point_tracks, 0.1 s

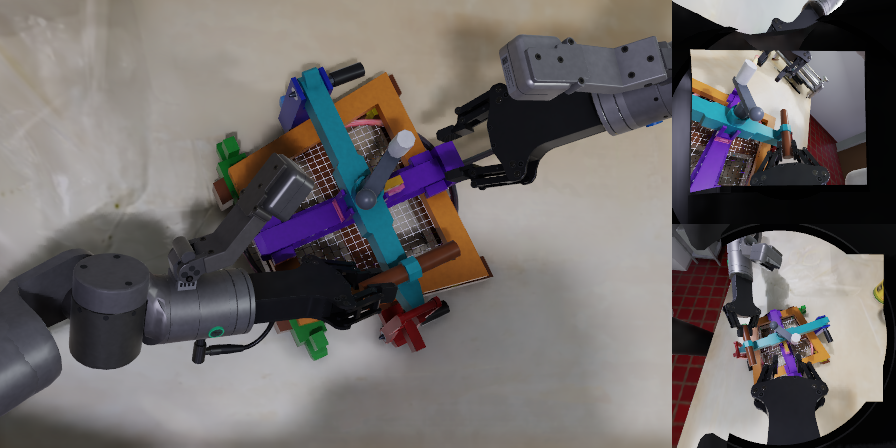R 110 -65 724, -79 26 56, -17 -96 21, 32. L 42 58 745, 88 -5 47, 43 49 -76, 17. Camera 848, 18 -23 -96
0: (579.9, 110.1, 0.657)
1: (460.7, 180.7, 0.718)
2: (449.6, 127.3, 0.729)
10: (263.9, 297.0, 0.688)
11: (389.7, 295.9, 0.731)
12: (371.2, 274.6, 0.759)

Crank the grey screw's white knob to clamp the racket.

0: (568.1, 98.8, 0.650)
1: (447.6, 170.9, 0.710)
2: (436.0, 115.6, 0.720)
10: (263.9, 297.0, 0.688)
11: (385.9, 291.6, 0.736)
12: (374.9, 279.0, 0.753)
